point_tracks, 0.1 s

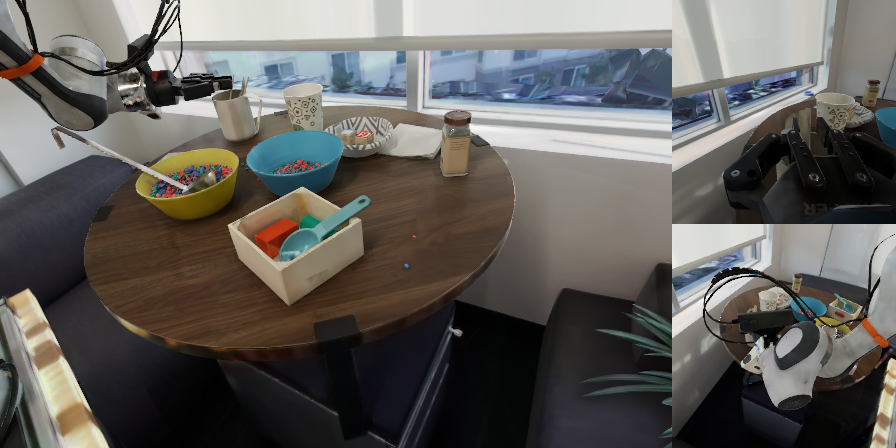R -247 -319 846, 99 -13 10, 16 58 -80, 29. Camera 354, -11 -79 -60
0: (172.0, 87.6, 0.833)
1: (227.5, 79.6, 0.865)
2: (226.0, 85.5, 0.826)

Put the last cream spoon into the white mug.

0: (156.2, 81.0, 0.820)
1: (213.4, 73.9, 0.854)
2: (211.2, 79.7, 0.815)
